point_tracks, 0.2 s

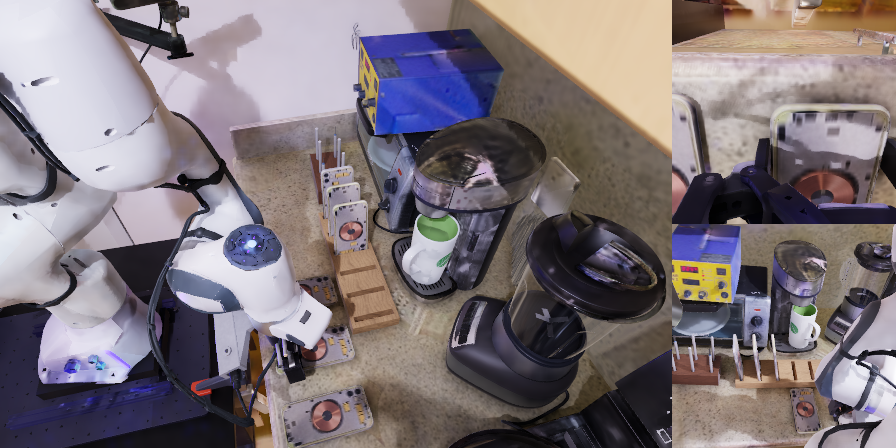R -80 245 774, 7 64 76, -25 -73 64, 76. Camera 749, 0 -66 -75
0: (283.4, 324.6, 0.682)
1: (298.9, 378.0, 0.743)
2: (289.6, 330.8, 0.804)

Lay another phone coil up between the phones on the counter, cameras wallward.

0: (282.7, 324.0, 0.681)
1: (296.3, 367.2, 0.754)
2: (290.9, 339.8, 0.790)
